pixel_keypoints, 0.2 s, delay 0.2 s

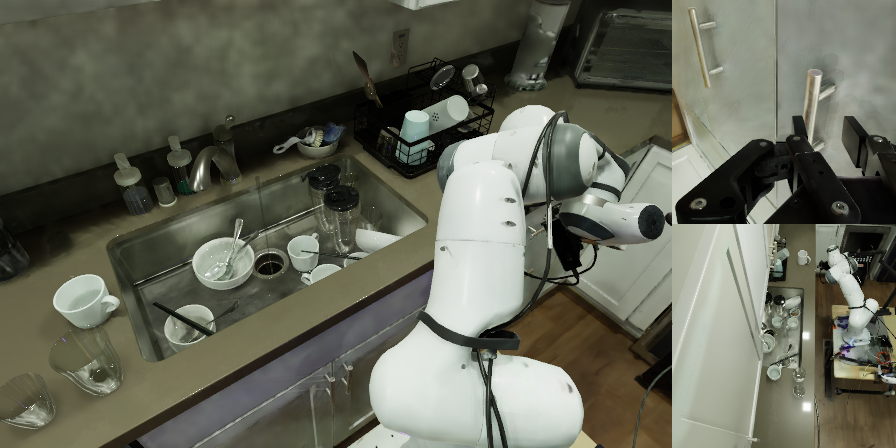R 601 14 1136, -7 5 100, -42 -91 2, 33. Camera 705, 0 -73 -69

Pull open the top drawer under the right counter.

R742506499720521499711492499
